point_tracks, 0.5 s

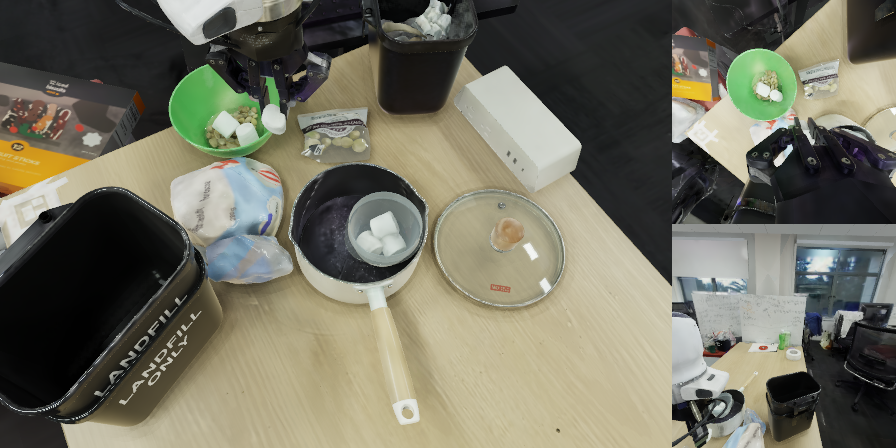R -73 -141 623, -2 43 90, 99 14 -4, 21. Camera 632, 0 -45 -89
0: (264.9, 30.4, 0.515)
1: (258.5, 104.6, 0.624)
2: (291.8, 109.0, 0.622)

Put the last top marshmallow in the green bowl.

0: (220.2, 3.8, 0.569)
1: (222.8, 78.4, 0.677)
2: (253.3, 81.7, 0.675)
